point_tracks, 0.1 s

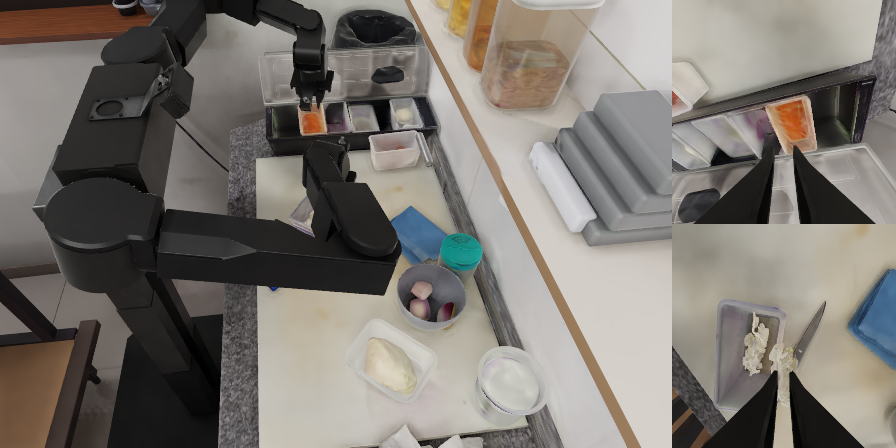R -6 -58 1090, 7 46 89, 94 26 -21, 11. L -57 -320 1237, 3 50 86, -99 -12 10, 19. Camera 922, 0 -64 -77
0: (329.2, 170.8, 0.984)
1: (327.3, 197.8, 1.093)
2: (339.6, 201.1, 1.087)
10: (311.3, 68.3, 1.133)
11: (307.4, 103.3, 1.239)
12: (321.7, 104.6, 1.235)

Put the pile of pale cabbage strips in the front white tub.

0: (316.8, 164.2, 0.992)
1: (319.7, 191.4, 1.102)
2: (328.8, 194.8, 1.095)
10: (311.3, 68.4, 1.133)
11: (307.2, 103.4, 1.239)
12: (321.9, 104.8, 1.235)
